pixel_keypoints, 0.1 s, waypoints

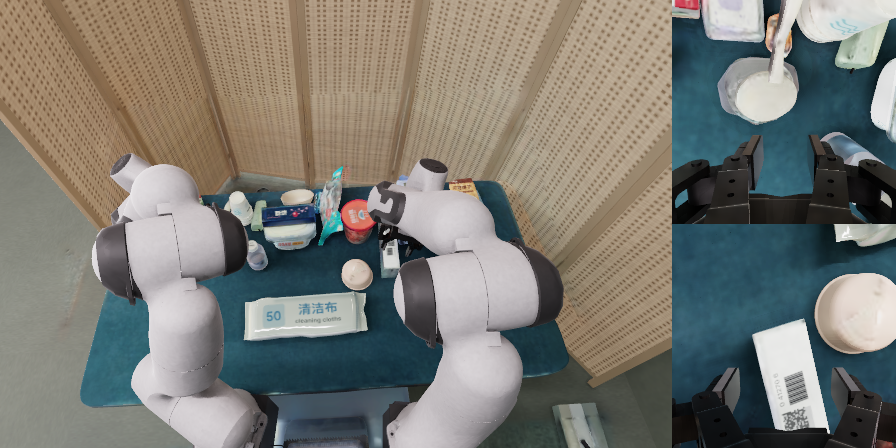R 181 75 1151, -15 65 74, -97 -26 2, 63. L -395 14 1177, 36 48 80, 90 -40 -17, 32. Camera 1136, 0 -54 -84

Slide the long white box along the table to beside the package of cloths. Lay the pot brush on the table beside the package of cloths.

R567499500570539505545533503 L346471519379495517363506519
